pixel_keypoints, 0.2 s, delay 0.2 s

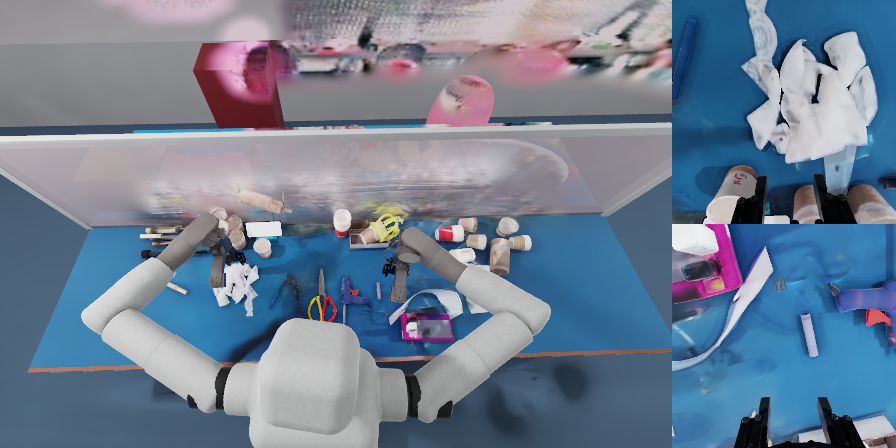R 214 191 1083, 0 49 87, -97 -20 11, 45. L -385 149 1120, 0 50 87, -100 5 -3, 44. Camera 1180, 0 -49 -87

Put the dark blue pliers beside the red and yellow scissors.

R566557499568578499553573499 L391538500391558500411557500
